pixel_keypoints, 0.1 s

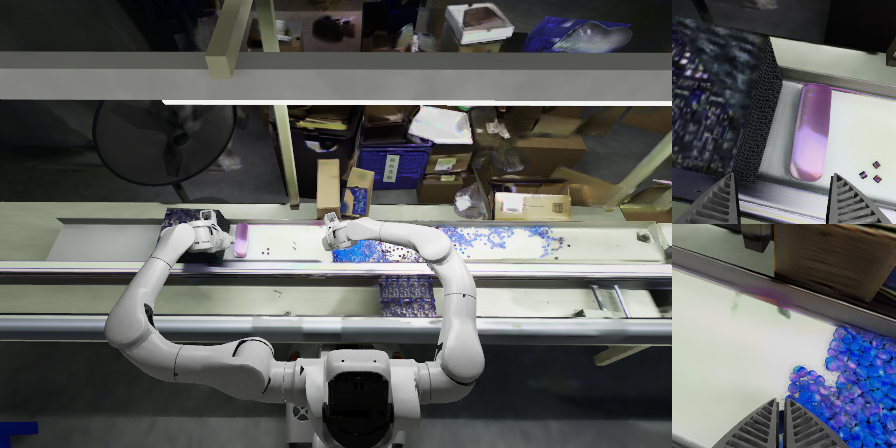R -25 76 1546, -16 13 98, 93 -30 20, 4. L -425 70 1398, -10 11 99, 98 -16 11, 71. Camera 1381, 0 -56 -83

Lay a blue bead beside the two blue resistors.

R483528498476532498479530497 L380525500401525501373531500
